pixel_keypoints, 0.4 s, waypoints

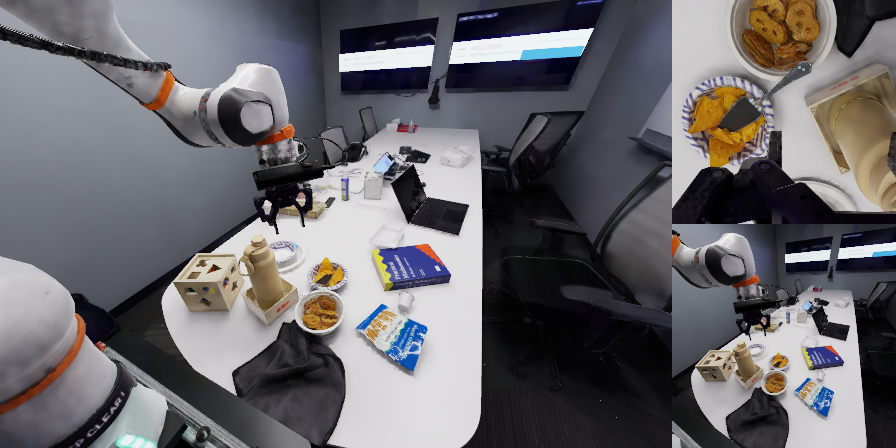R -119 9 600, 8 87 49, -92 26 -31, 64. Camera 641, -5 -85 -52

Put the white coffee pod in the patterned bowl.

R520474553536532527507535575
